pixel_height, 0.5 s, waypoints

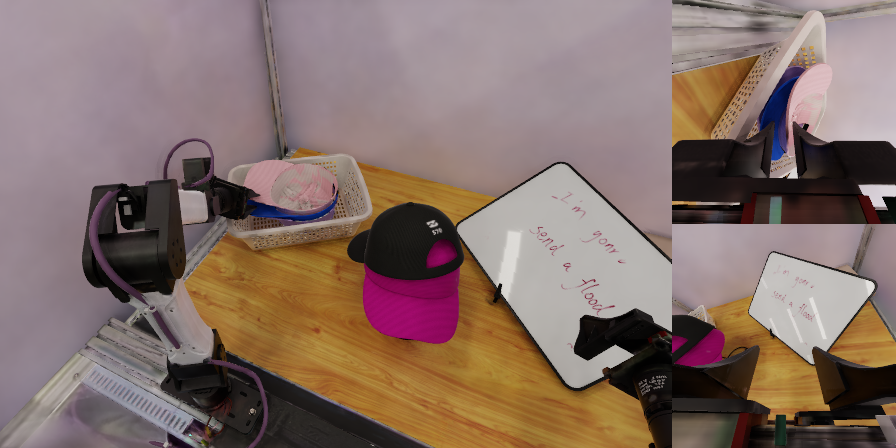R 406 497 239, 34 21 92, 87 29 -39, 85. L -214 622 666, 16 59 79, 28 -80 53, 26. Camera 732, 0 73 68, 100 1 0

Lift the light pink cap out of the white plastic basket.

R619338236500500500500 L254200107500501501501
